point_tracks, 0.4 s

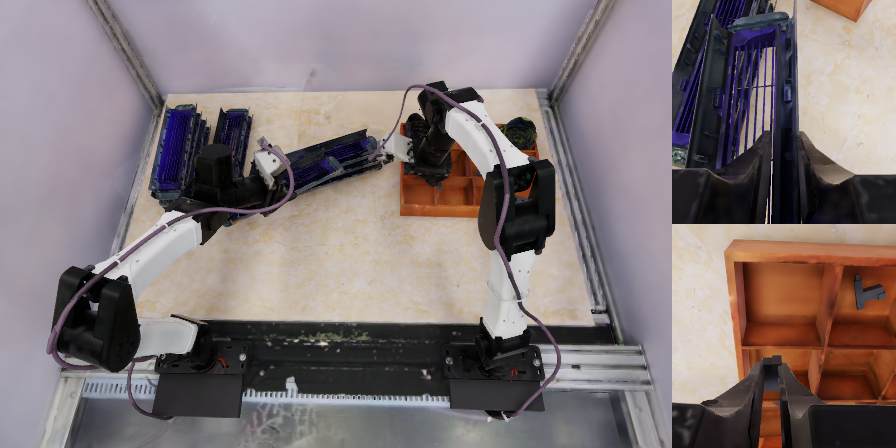R 219 -101 1005, -18 45 87, 4 -88 46, 11. L -99 -73 943, 79 -26 55, 52 76 -39, 18. Camera 956, -6 -48 -88
0: (452.2, 149.1, 0.900)
1: (430.9, 186.0, 0.998)
2: (430.1, 174.7, 1.012)
10: (239.9, 203.6, 0.876)
11: (294.7, 197.0, 0.935)
12: (286.2, 184.1, 0.950)

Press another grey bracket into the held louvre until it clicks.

0: (435.8, 160.6, 0.867)
1: (413.6, 190.9, 0.973)
2: (416.7, 181.5, 0.983)
10: (241.9, 215.6, 0.901)
11: (297.9, 211.4, 0.943)
12: (295.5, 203.2, 0.949)
